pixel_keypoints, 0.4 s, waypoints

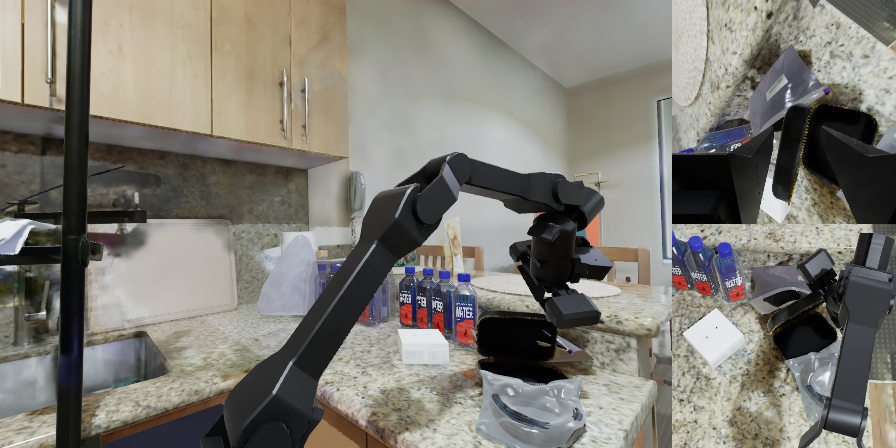R 385 152 598, 27 80 53, -4 56 -83, 43. Camera 294, -2 -100 2

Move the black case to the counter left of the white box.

R723567461704629455730658468
